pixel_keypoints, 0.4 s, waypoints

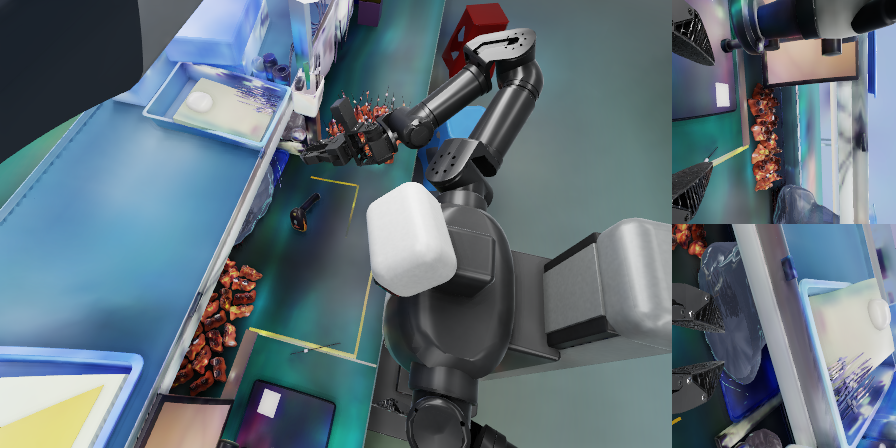R -89 -210 982, -76 -6 65, 50 -69 52, 29. L 62 460 758, -90 -18 39, 36 -81 46, 92. Camera 1109, 0 -47 -88

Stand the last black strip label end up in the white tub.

R492444499460470498468449506 L579834501536760501519838502
